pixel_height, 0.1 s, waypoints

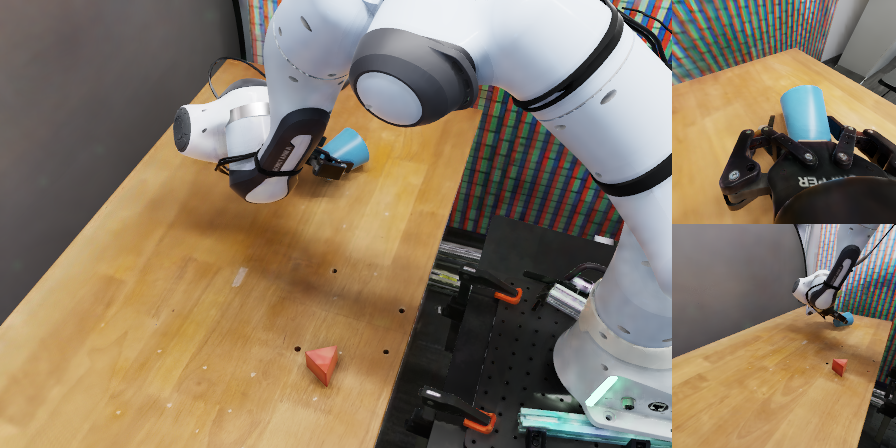R 3 789 917, 69 54 48, 57 0 -82, 84. Camera 822, 0 73 68, 100 0 0

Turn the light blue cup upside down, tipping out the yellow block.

R338154033500500499501
